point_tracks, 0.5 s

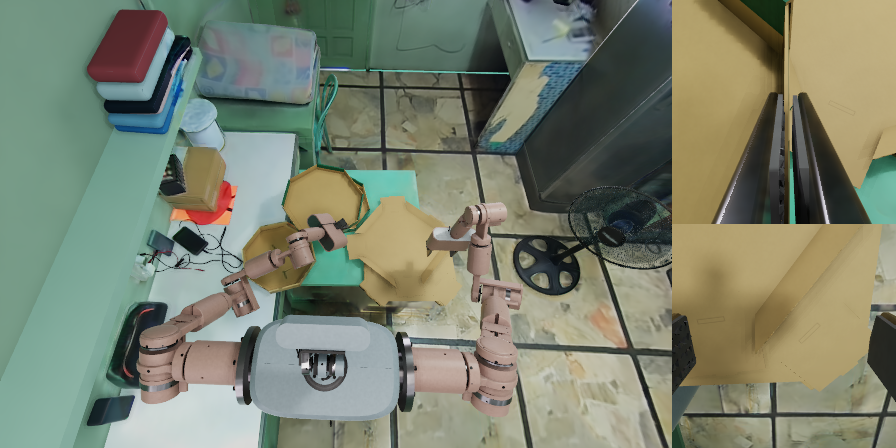R 406 112 1223, 1 43 90, 100 2 -2, 82. L 41 17 1268, 53 -8 85, 56 78 -27, 3. Camera 1345, 0 -43 -90
0: (449.7, 241.2, 1.115)
1: (426.8, 252.5, 1.224)
2: (453.1, 253.1, 1.222)
10: (330.0, 231.1, 1.167)
11: (347.7, 230.4, 1.265)
12: (344.5, 226.0, 1.271)

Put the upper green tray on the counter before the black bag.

0: (449.7, 240.6, 1.113)
1: (426.9, 251.9, 1.223)
2: (453.1, 252.5, 1.221)
10: (327.7, 231.9, 1.163)
11: (345.1, 230.6, 1.263)
12: (342.2, 226.7, 1.268)
